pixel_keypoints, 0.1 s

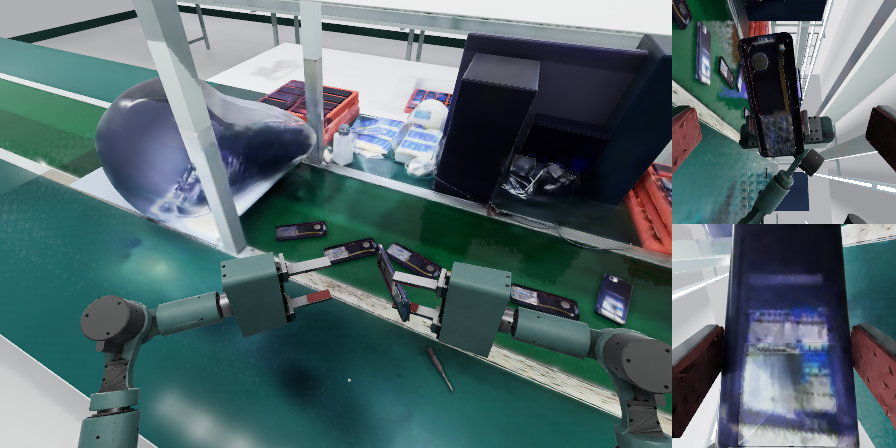R 105 110 516, -91 -18 38, 10 79 61, 55. L -22 93 524, 96 -20 21, 0 -72 -69, 78. Base. Camera 620, 0 -72 -69

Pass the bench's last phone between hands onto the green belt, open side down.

R672638468589594536589616482 L397618490471563493473614488 B500500500
